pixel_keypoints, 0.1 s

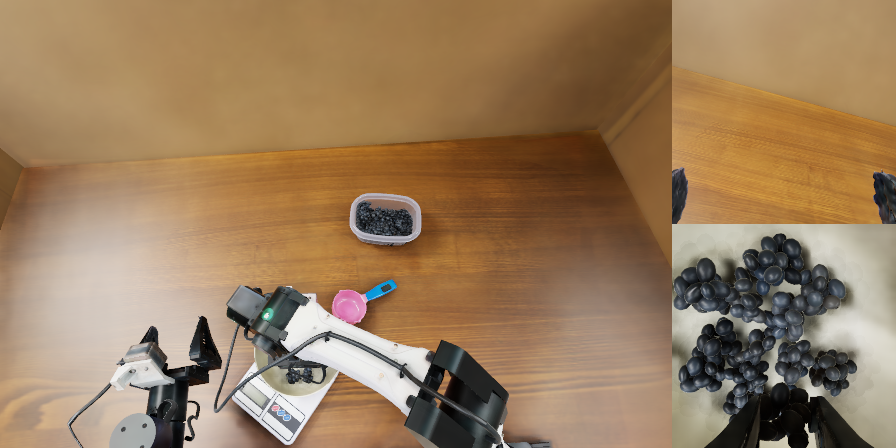R -59 246 740, 6 48 87, 100 -6 -4, 20. L -269 177 667, -10 -84 54, 96 -22 -17, 88. Camera 865, -1 -47 -88

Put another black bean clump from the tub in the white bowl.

R460680498458700498476699499 L334770500372647500315664500
